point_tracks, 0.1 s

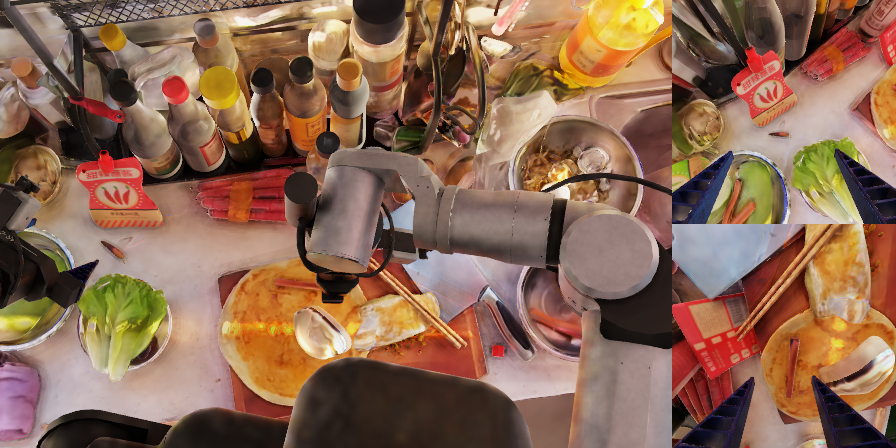R -6 63 996, 0 27 96, 0 96 -27, 59. L -365 25 914, 31 -28 91, 84 52 -13, 103. Camera 1096, 0 -22 -98
0: (331.2, 248.2, 0.880)
1: (331.8, 241.3, 1.007)
2: (331.5, 294.9, 0.985)
10: (-7.0, 273.8, 0.805)
11: (98.9, 267.4, 0.906)
12: (25.3, 218.5, 0.921)

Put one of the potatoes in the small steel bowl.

0: (347.7, 245.0, 0.887)
1: (344.6, 233.0, 1.013)
2: (348.3, 288.0, 0.995)
